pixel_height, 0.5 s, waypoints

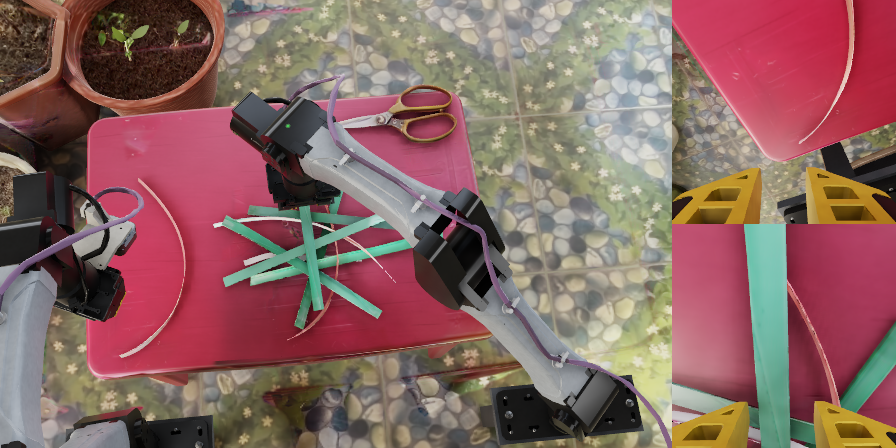R -47 982 347, 1 100 0, 99 -1 14, 29. L -316 881 172, 0 100 0, 94 0 -33, 18. Camera 1013, 0 95 30, 100 0 0

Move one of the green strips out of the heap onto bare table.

R304200023501500501500 L100297132500500500501
